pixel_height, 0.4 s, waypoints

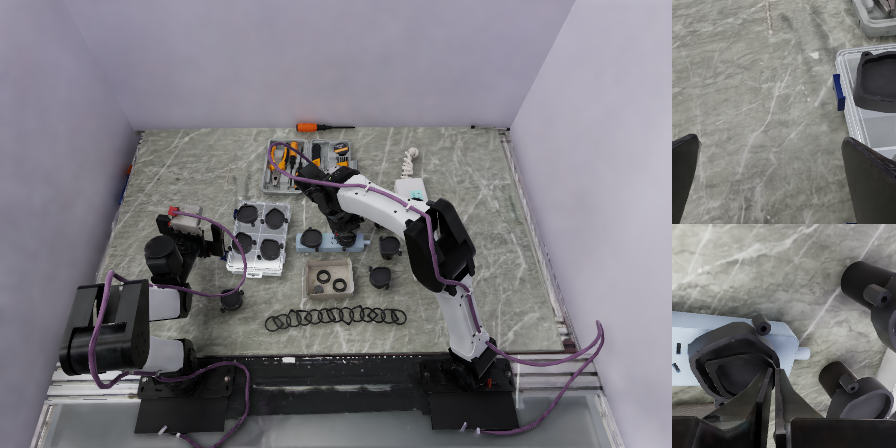R 51 887 531, 21 89 40, 91 -33 24, 3. L -312 863 523, 12 18 98, 99 8 -14, 88. Camera 953, 1 85 52, 100 -1 0

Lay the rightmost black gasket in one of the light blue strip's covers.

R351229064499500500497 L203226090
